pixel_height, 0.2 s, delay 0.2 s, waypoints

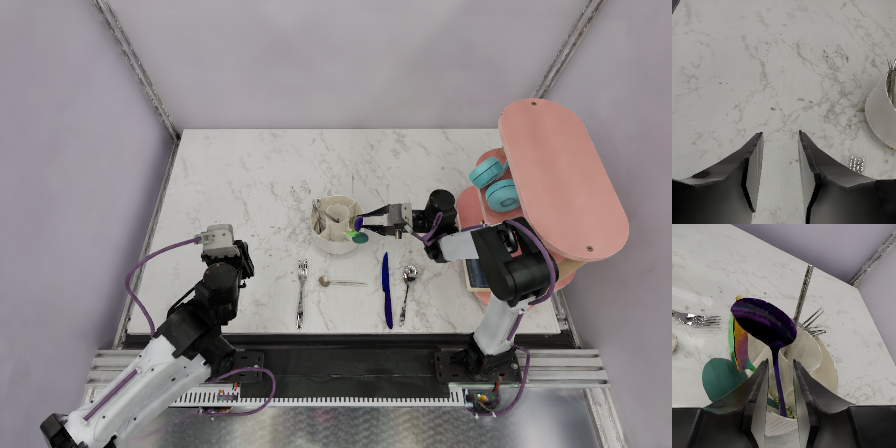R 59 804 468, -100 -1 2, 2 -46 89, 20. L -231 760 377, -8 22 97, 99 -6 9, 27. Camera 956, -1 87 50, 100 1 0

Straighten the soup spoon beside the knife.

R373223152498501500501 L237247196500501500501
